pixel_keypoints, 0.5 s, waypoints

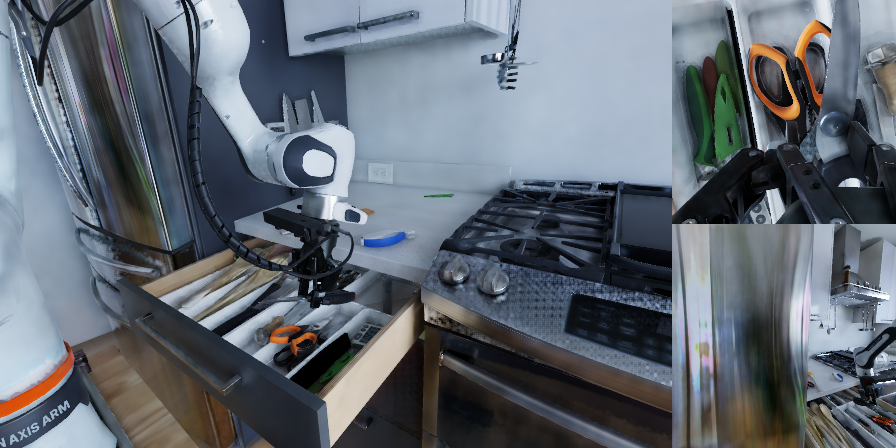R -55 153 691, -16 98 11, -65 -19 73, 41. Camera 336, -7 -94 -34

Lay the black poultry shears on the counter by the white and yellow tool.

R472450464472539513468534473
